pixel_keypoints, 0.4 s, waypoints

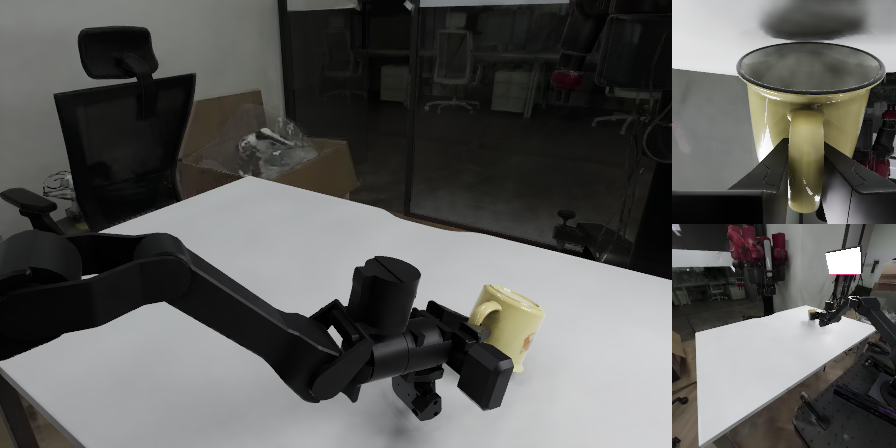R 182 136 589, 84 -1 55, -51 -35 78, 10. Camera 451, -2 -91 -42

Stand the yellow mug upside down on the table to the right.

R558697487635697498620681492
